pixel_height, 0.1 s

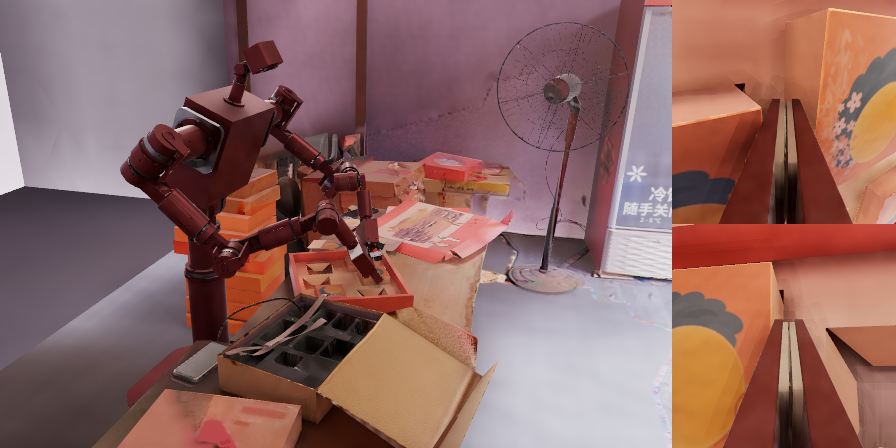R 126 788 1682, 54 82 17, 16 10 -98, 0. L 107 794 1782, 8 85 -52, 15 -52 -84, 0. Camera 846, 0 34 94, 100 0 0

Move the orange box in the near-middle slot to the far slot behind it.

R378277062500500500500 L369265057500499500500
